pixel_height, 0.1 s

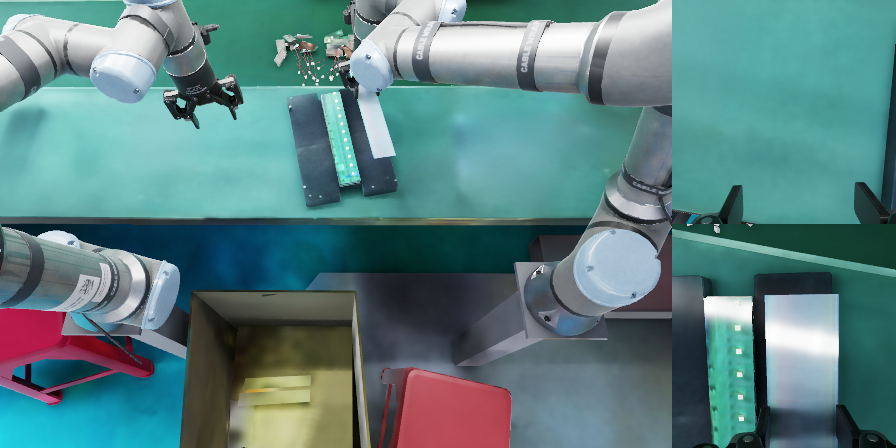R 55 780 690, -4 100 -1, 98 4 18, 47. L -266 736 580, 6 100 1, 97 -6 23, 77. Camera 909, -2 91 42, 100 2 0

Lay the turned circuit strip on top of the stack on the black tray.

R367092125501500496460 L213120170499500507501
